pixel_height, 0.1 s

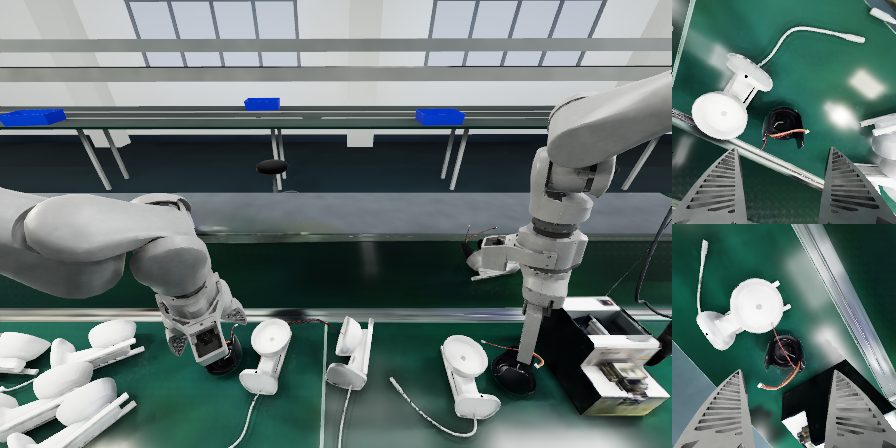R 379 479 335, 15 98 -10, 55 0 83, 113. L -251 487 339, -20 93 31, -84 0 -55, 114. Base. Camera 627, 0 55 84, 100 0 0

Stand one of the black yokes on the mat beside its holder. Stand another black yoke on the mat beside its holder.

done
